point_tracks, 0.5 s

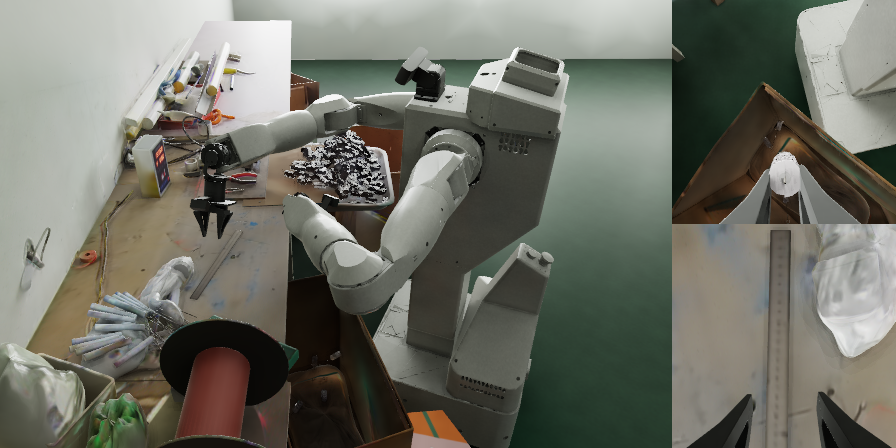R -335 26 1599, -9 98 16, -97 -12 19, 40. L -31 45 1709, 31 40 86, 82 34 -46, 17. Camera 1021, 0 -83 -56
0: (214.8, 189.5, 1.580)
1: (222.6, 234.9, 1.594)
2: (201.9, 232.1, 1.605)
10: (310.7, 222.8, 1.606)
11: (330.3, 241.9, 1.700)
12: (320.0, 237.5, 1.717)

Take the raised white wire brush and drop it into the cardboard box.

0: (212.1, 194.3, 1.559)
1: (221.0, 239.7, 1.580)
2: (200.1, 236.8, 1.591)
10: (310.8, 222.8, 1.606)
11: (329.6, 241.5, 1.702)
12: (320.8, 237.8, 1.716)
